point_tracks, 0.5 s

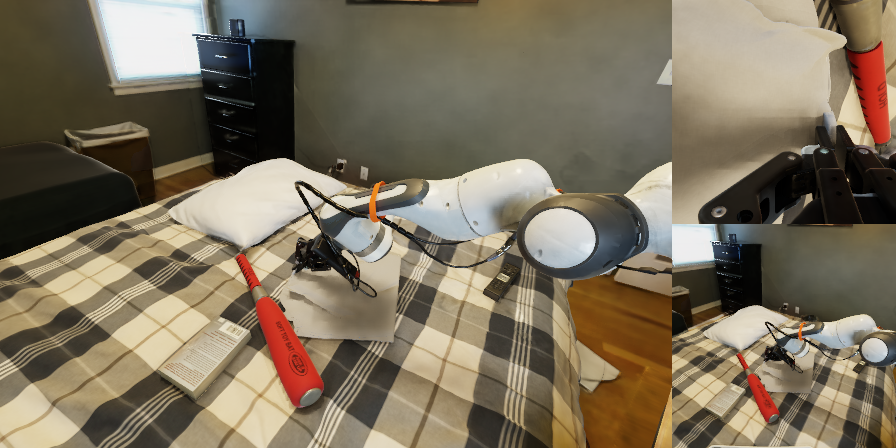R -112 126 916, -70 56 44, -70 -62 -34, 9. Camera 648, 6 -85 -52
0: (325.8, 245.8, 0.863)
1: (301.0, 270.4, 0.921)
2: (293.6, 264.6, 0.911)

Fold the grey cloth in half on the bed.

0: (325.9, 245.0, 0.863)
1: (304.3, 272.1, 0.925)
2: (290.7, 261.8, 0.907)
